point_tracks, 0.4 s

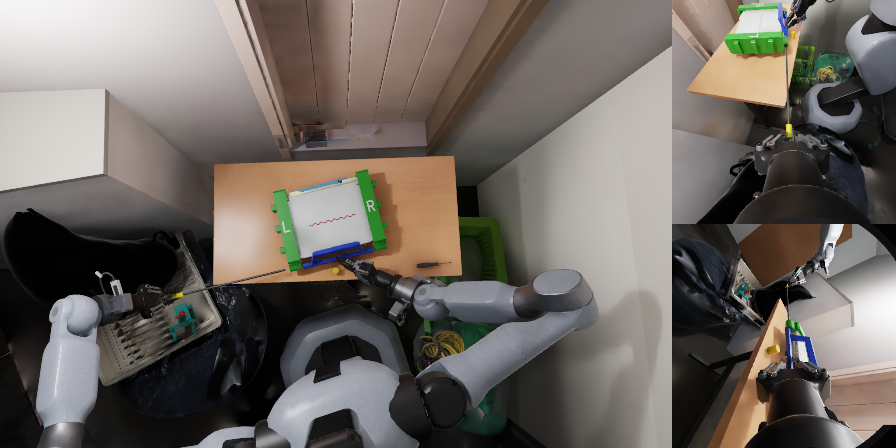R 9 106 1319, -86 -38 34, -10 -52 -85, 14. L -464 209 1299, 49 -1 87, 24 96 -13, 14. Camera 1363, 0 -14 -99
0: (375.5, 276.6, 1.278)
1: (339.7, 262.3, 1.333)
2: (338.6, 257.2, 1.304)
10: (140.4, 302.6, 1.195)
11: (177.5, 301.8, 1.297)
12: (175.3, 290.3, 1.302)

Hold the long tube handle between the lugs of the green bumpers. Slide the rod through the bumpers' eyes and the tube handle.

0: (375.3, 275.9, 1.277)
1: (339.2, 260.5, 1.325)
2: (338.6, 257.4, 1.308)
10: (141.2, 302.2, 1.195)
11: (177.8, 299.1, 1.299)
12: (176.5, 292.4, 1.301)
